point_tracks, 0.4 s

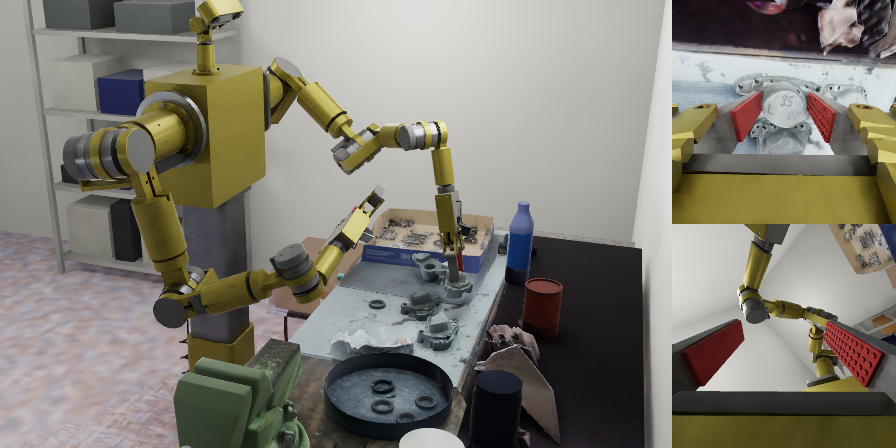R 77 -57 1795, 38 -54 75, -55 52 66, 82. L 299 120 1931, 14 99 9, -33 13 -93, 51. Camera 879, 0 -94 -34
0: (350.4, 227.8, 1.705)
1: (382.5, 186.9, 1.761)
2: (357.0, 211.0, 1.828)
10: (450.6, 224.6, 1.920)
11: (454.0, 275.2, 1.897)
12: (459.5, 269.8, 1.964)

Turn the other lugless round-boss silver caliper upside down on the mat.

0: (350.5, 227.8, 1.705)
1: (382.5, 186.9, 1.761)
2: (356.9, 211.1, 1.829)
10: (460.4, 215.9, 1.908)
11: (459.0, 263.4, 1.868)
12: (452.7, 264.7, 1.897)
